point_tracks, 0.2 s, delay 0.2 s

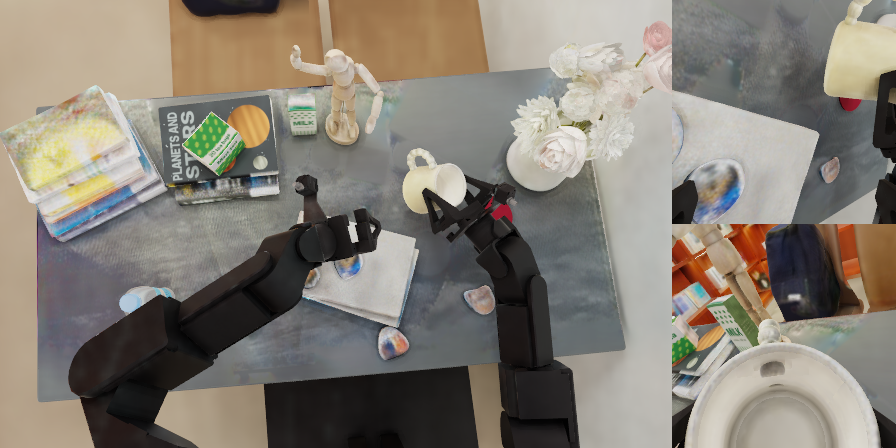R 196 -69 893, -59 -75 28, 76 -40 52, 83. L 26 15 835, 55 -14 82, 80 -21 -57, 99. Camera 1002, 0 -16 -99
0: (488.4, 236.1, 0.859)
1: (424.7, 196.6, 0.867)
2: (461.0, 176.1, 0.920)
10: (309.5, 245.3, 0.736)
11: (380.9, 225.3, 0.801)
12: (323.8, 239.5, 0.869)

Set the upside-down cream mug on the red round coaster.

0: (505.1, 261.1, 0.854)
1: (456.3, 211.6, 0.840)
2: (471.9, 198.8, 0.882)
10: (319.9, 267.3, 0.748)
11: (397.7, 237.5, 0.779)
12: (347.6, 242.3, 0.869)
